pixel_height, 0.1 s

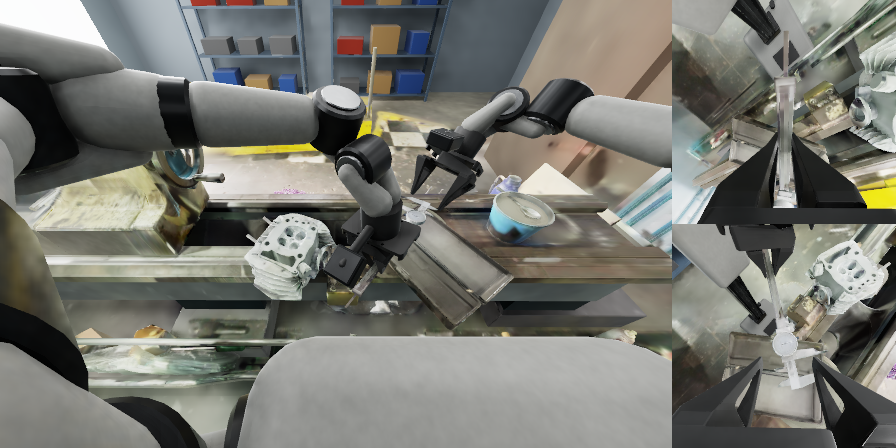R 186 293 359, -47 79 -39, -63 1 78, 62. L 74 336 225, 9 99 -8, -78 12 62, 15. Base. Camera 518, 0 72 70, 100 0 0

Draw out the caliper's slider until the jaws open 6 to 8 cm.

R426198224501501501501 L379265183500500500485 B500500500
